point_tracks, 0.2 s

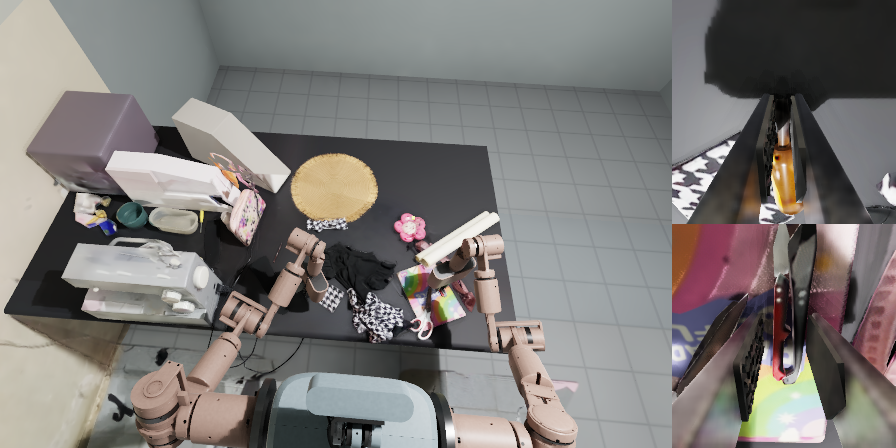R 391 232 1330, 0 50 87, 93 -31 18, 26. L -104 259 1320, -17 56 81, -45 -78 44, 9. Camera 1299, 1 -49 -87
0: (449.5, 273.8, 1.226)
1: (435.1, 288.1, 1.326)
2: (445.8, 283.9, 1.334)
10: (311.4, 279.7, 1.223)
11: (306.3, 290.3, 1.327)
12: (309.5, 296.9, 1.314)

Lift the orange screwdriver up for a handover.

0: (450.8, 268.7, 1.200)
1: (431.9, 284.9, 1.295)
2: (448.1, 279.6, 1.309)
10: (312.4, 274.9, 1.196)
11: (308.6, 287.9, 1.297)
12: (311.1, 292.4, 1.288)
